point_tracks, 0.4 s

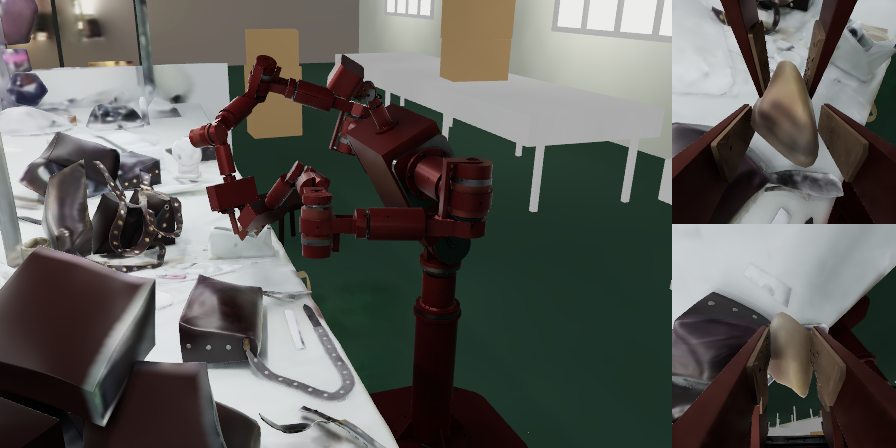R -277 13 1861, 20 97 13, 71 -24 66, 27. L -249 25 1840, -50 57 65, 65 -24 72, 48. Base. Head -22 60. Camera 853, 0 -94 -34
0: (231.7, 188.3, 1.846)
1: (234.5, 230.6, 1.846)
2: (247.5, 226.6, 1.877)
10: (267.8, 208.4, 1.762)
11: (258.4, 229.8, 1.864)
12: (240.7, 235.7, 1.816)
base: (0.000, 0.000, 0.000)
head: (-0.382, 1.048)

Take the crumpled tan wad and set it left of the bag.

0: (231.9, 188.3, 1.846)
1: (237.1, 229.9, 1.852)
2: (245.5, 227.3, 1.872)
10: (267.4, 208.6, 1.761)
11: (253.4, 231.6, 1.850)
12: (244.9, 234.5, 1.827)
head: (-0.383, 1.048)
